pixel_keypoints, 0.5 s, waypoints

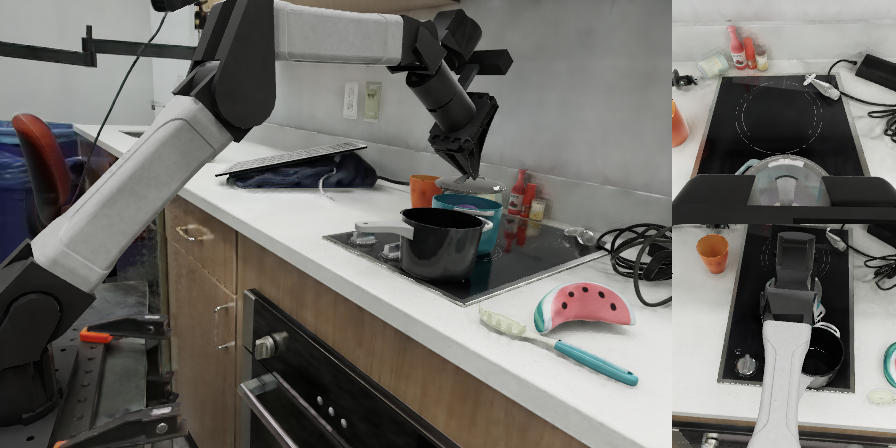R 217 -83 723, 63 46 63, 58 26 -77, 10. Camera 234, 7 -96 -28

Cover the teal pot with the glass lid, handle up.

R597382514624448506635452516
